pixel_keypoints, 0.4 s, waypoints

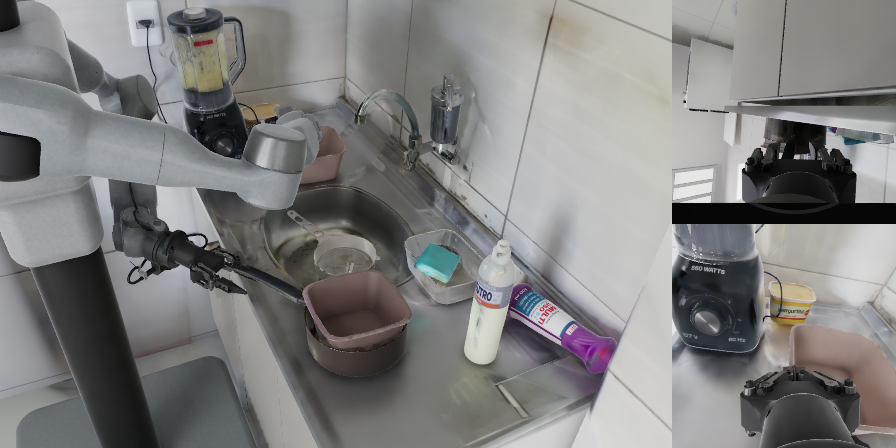R -133 -182 1541, -19 2 98, 91 -36 18, 4. L -171 118 1174, 87 37 -33, 48 -45 75, 47. Camera 838, 0 -80 -59

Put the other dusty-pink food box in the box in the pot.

R451360466442373469449370468 L365554500424576502402605498
